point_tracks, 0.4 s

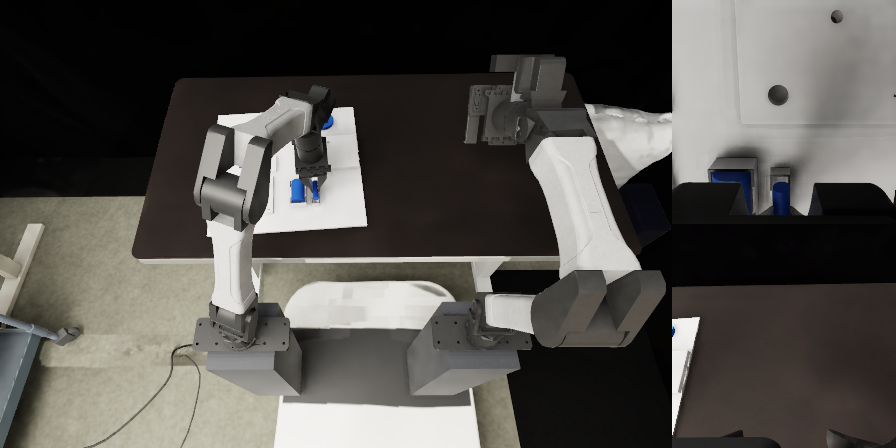R 298 -178 785, 0 -37 93, 100 0 0, 72. L -51 -87 961, 3 36 93, 100 -8 0, 12. Camera 848, -2 -47 -88
0: (511.6, 145.3, 0.673)
1: (463.2, 134.2, 0.785)
2: (510.0, 134.0, 0.784)
10: (310.5, 163.3, 0.849)
11: (321.4, 187.7, 0.961)
12: (308.4, 188.8, 0.961)

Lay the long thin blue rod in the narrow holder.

0: (511.5, 145.4, 0.673)
1: (463.0, 134.4, 0.785)
2: (509.9, 134.1, 0.785)
10: (311.0, 165.2, 0.858)
11: (318.9, 190.6, 0.968)
12: (310.7, 191.2, 0.968)
